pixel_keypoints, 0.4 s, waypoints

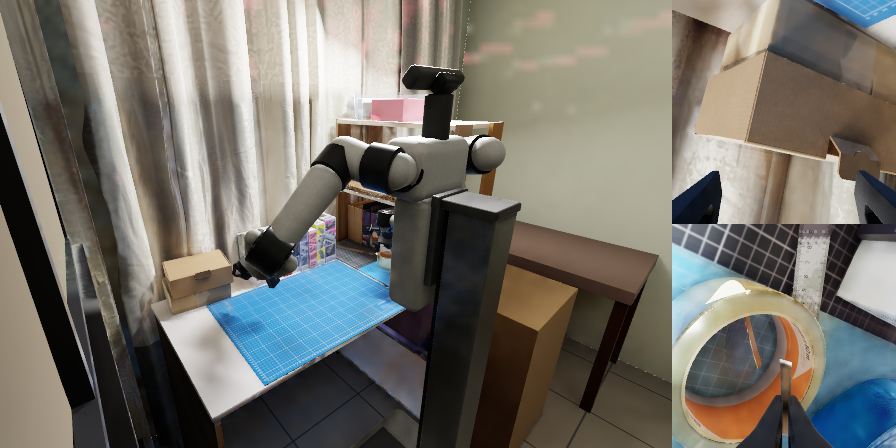R 229 99 1440, 11 64 76, 34 -74 58, 2. L -321 149 1105, -70 38 61, -39 50 -77, 61. Camera 679, 0 -94 -34

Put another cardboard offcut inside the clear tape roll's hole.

R552515514553541514553538509 L426549500399576504412556497
